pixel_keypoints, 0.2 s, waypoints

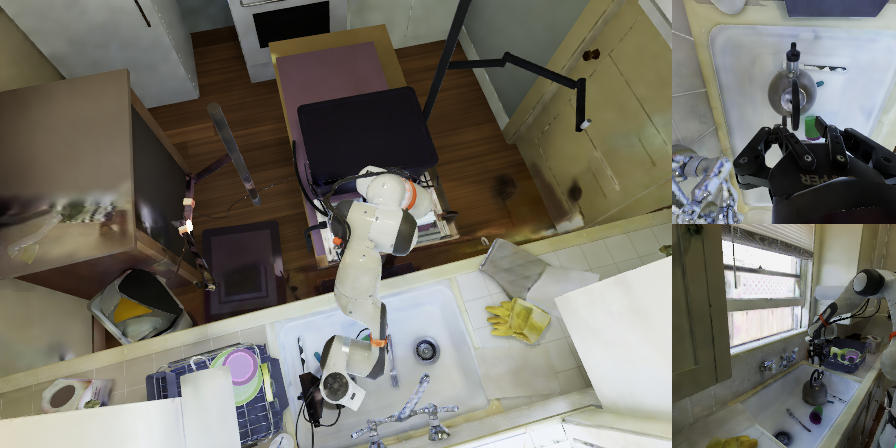R -2 548 1336, 0 37 93, -25 -90 36, 55. Camera 1552, 0 -36 -93

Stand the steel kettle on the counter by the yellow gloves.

R498741502503760502496722503
